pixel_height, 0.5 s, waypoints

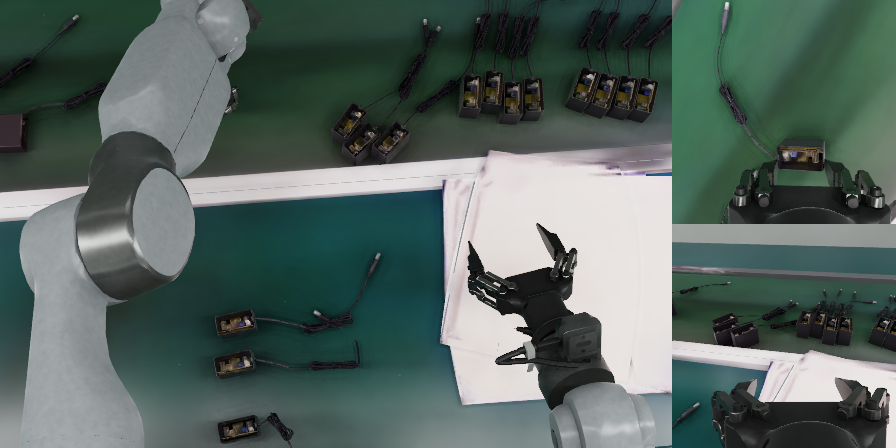R 211 1149 267, -21 57 80, 97 0 26, 89. L -178 1219 485, -11 99 13, 63 17 -76, 53. Camera 1252, 0 97 24, 100 0 0

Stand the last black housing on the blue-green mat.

L198082092499500500459
